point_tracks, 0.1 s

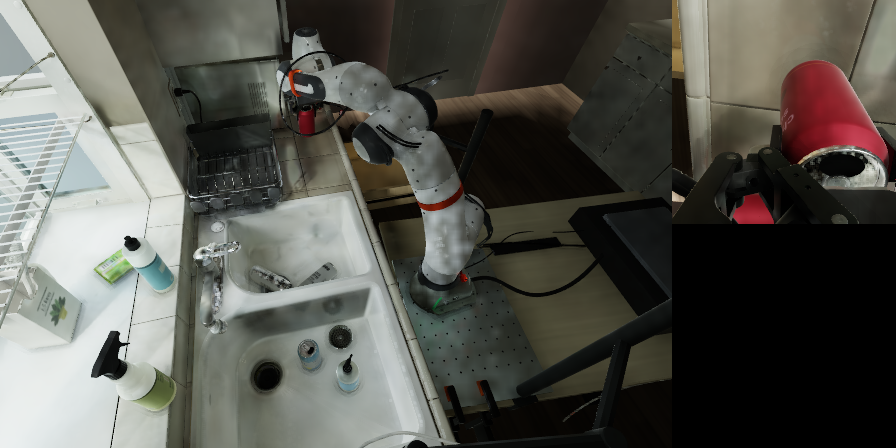R -118 -426 1319, -7 47 88, -94 26 -21, 66. Camera 900, 0 -62 -78
0: (305.7, 91.1, 1.213)
1: (316.4, 113.9, 1.328)
2: (295.5, 118.1, 1.310)

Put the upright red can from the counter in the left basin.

0: (306.2, 91.8, 1.210)
1: (317.1, 114.6, 1.324)
2: (296.2, 118.7, 1.307)
